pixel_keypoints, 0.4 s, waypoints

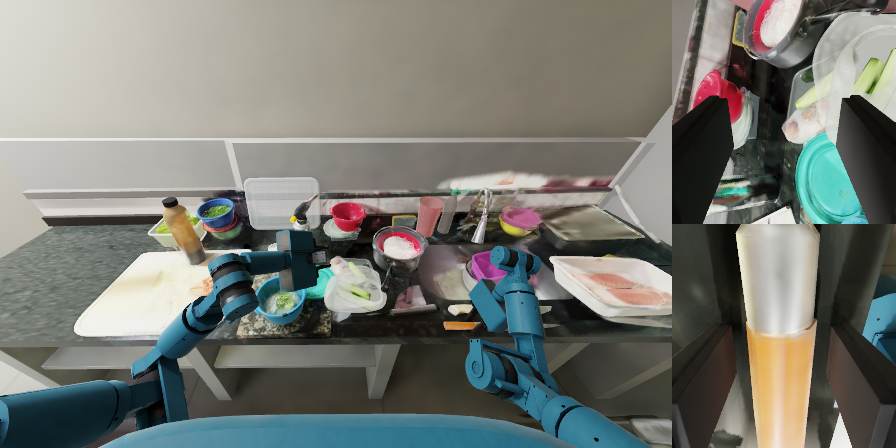R 479 349 798, -19 80 56, 2 58 -82, 38. L -33 96 660, 57 6 82, 11 98 -15, 43. Base. Camera 763, 1 -81 -58

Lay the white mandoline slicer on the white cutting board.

R661609468637632467644651477 L459553501490568499488531501 B500500500
